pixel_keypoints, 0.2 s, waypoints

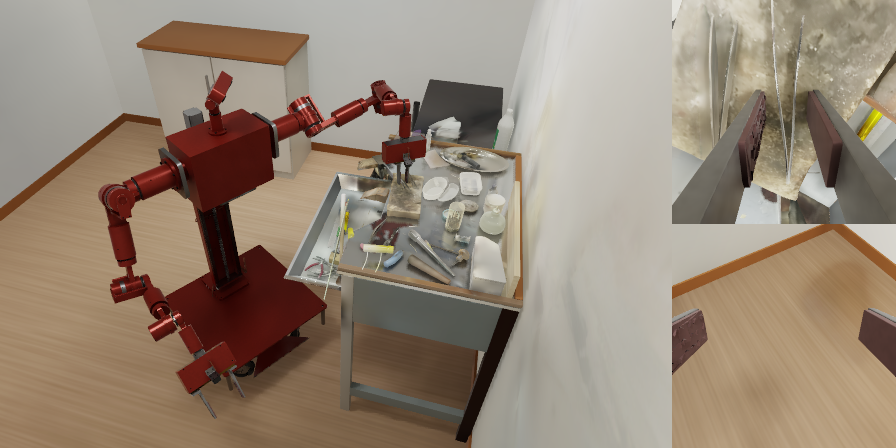R -331 550 1461, 50 87 1, -75 43 -51, 94. L 261 -172 1872, 4 83 56, -95 20 -23, 25. Base. Head 47 37. Camera 1142, 0 -75 -66

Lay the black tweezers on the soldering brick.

R373717500 L567389496560433496572429497 B500500500 E500500
